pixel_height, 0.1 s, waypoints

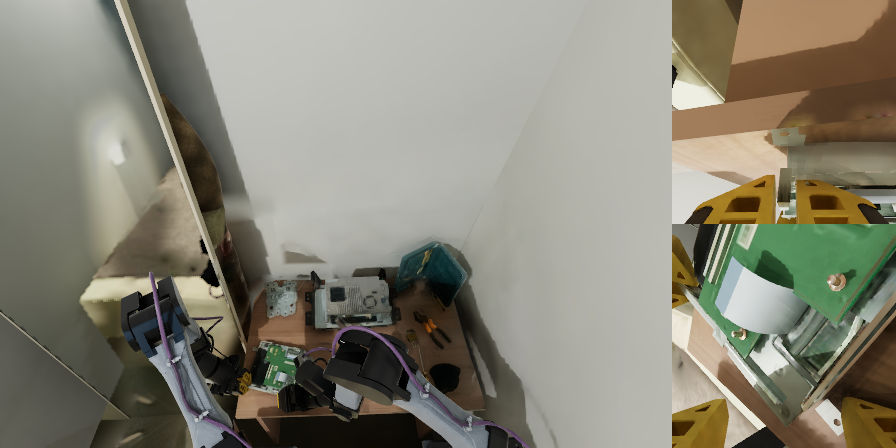R -106 974 241, -67 73 14, 73 60 33, 54. L -238 979 269, 54 84 -10, 20 -1 98, 5. Camera 1005, 1 74 67, 100 -2 0

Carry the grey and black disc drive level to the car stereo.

R291397028500500499501 L245386041488501501495
